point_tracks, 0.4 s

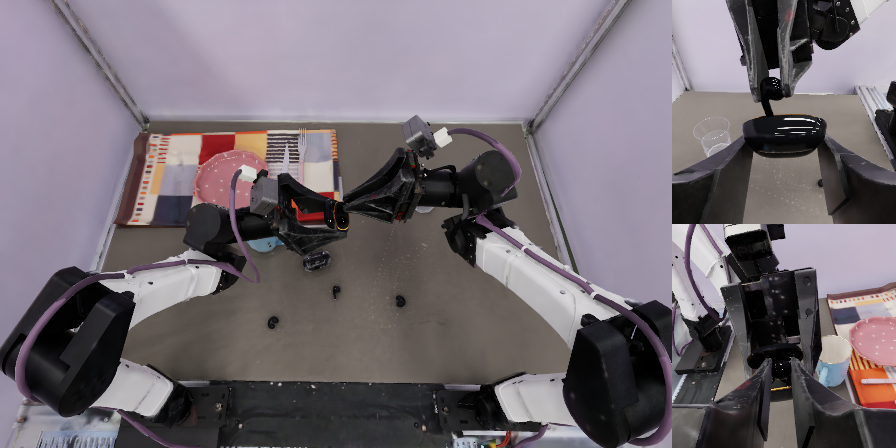R 25 -38 559, -99 -3 -10, -3 -80 59, 17. L 2 -9 593, 97 -16 -19, 6 89 -45, 54. Camera 801, 0 -45 -89
0: (425.2, 203.2, 0.571)
1: (352.6, 209.4, 0.548)
2: (351.2, 191.4, 0.570)
10: (270.6, 230.0, 0.615)
11: (338.6, 238.6, 0.576)
12: (335.8, 199.9, 0.609)

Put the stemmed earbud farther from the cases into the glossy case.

0: (423.6, 199.4, 0.560)
1: (349.2, 199.3, 0.541)
2: (348.7, 189.5, 0.553)
10: (270.6, 230.0, 0.615)
11: (338.2, 233.3, 0.580)
12: (336.1, 204.6, 0.605)
